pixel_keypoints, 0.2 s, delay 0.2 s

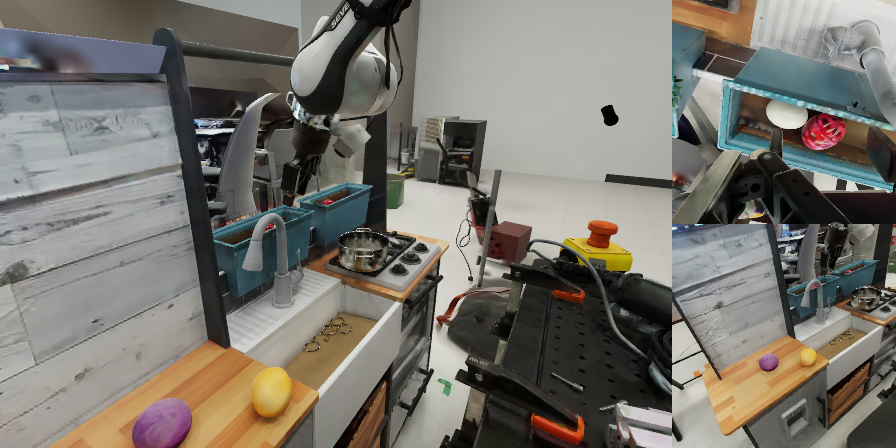R -88 -58 759, -29 81 51, -31 43 -85, 65. Camera 542, 0 -94 -34

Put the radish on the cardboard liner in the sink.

R451385521448447524430472519
